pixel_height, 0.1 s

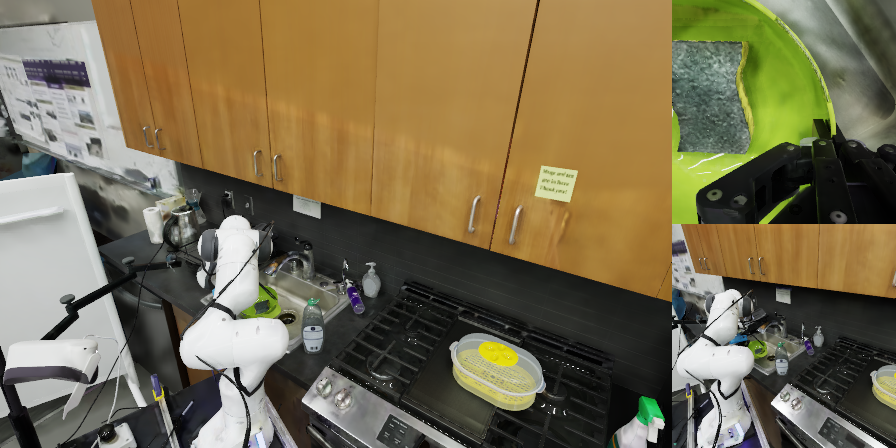R -444 1055 1393, 16 98 11, -96 18 -21, 4. Camera 1145, 0 42 91, 100 0 0

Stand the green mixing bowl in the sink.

R238307078498502501496
